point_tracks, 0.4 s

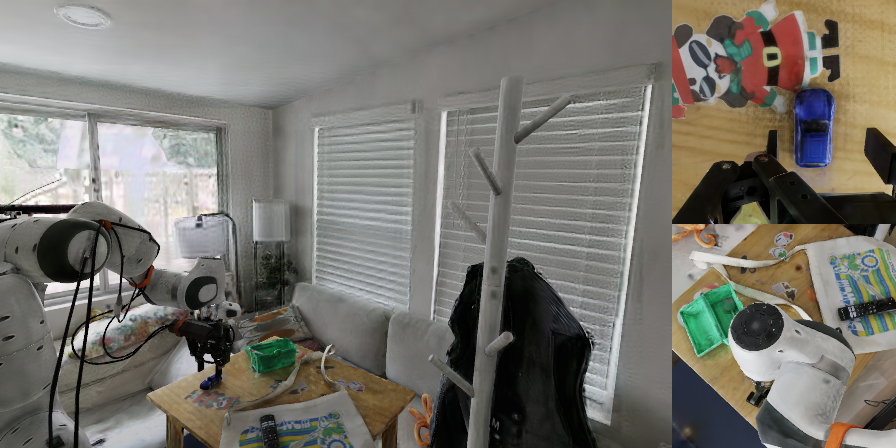R -376 439 1074, -4 99 11, -91 -8 40, 65. Camera 621, 2 -99 -13
0: (209.8, 332.7, 1.061)
1: (220.7, 375.1, 1.057)
2: (198.8, 368.1, 1.091)

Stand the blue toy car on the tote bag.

0: (209.9, 341.3, 1.062)
1: (221.9, 383.2, 1.060)
2: (199.9, 376.2, 1.094)
